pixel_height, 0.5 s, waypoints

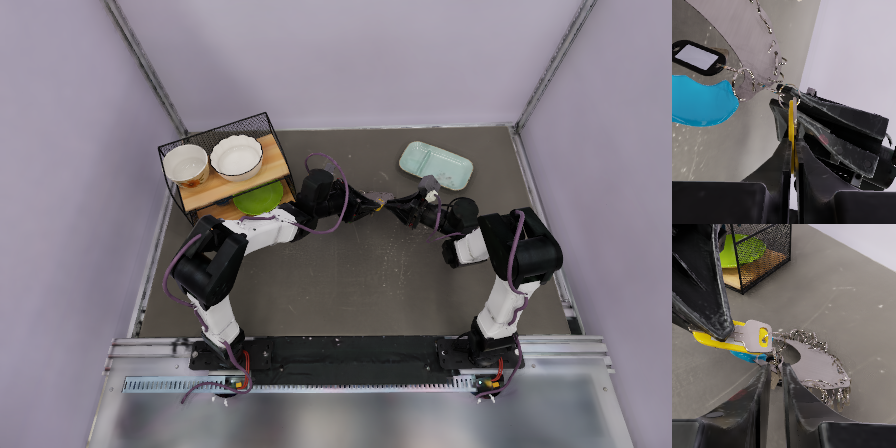R 120 833 526, -86 -4 51, 51 0 86, 10. L 73 811 510, 77 42 48, 35 -91 23, 4. Camera 960, -3 87 49, 100 3 0

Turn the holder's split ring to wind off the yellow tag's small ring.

R391204124499500500507 L374205145499499501496
